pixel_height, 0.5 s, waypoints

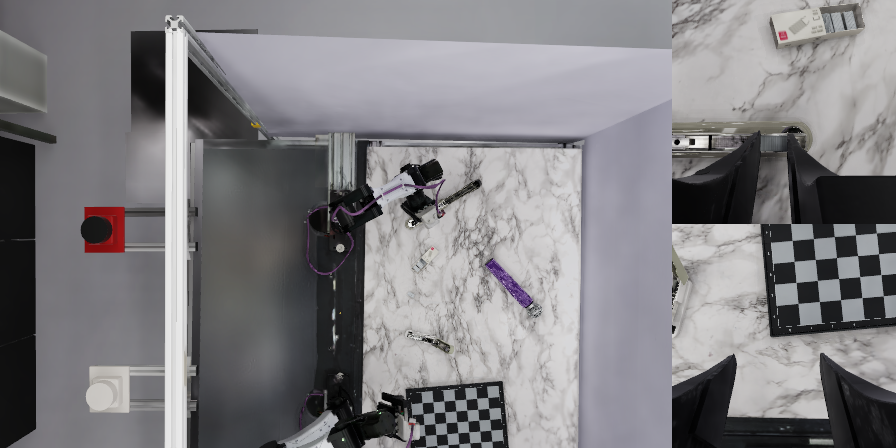R 136 1803 -550, 79 62 0, 1 -1 -100, 67. L 206 1935 22, 36 57 -74, -83 -17 -54, 21. Camera 1995, -3 100 0, 100 3 0

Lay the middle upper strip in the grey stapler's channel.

R402410192500500500501 L420219057500500500494
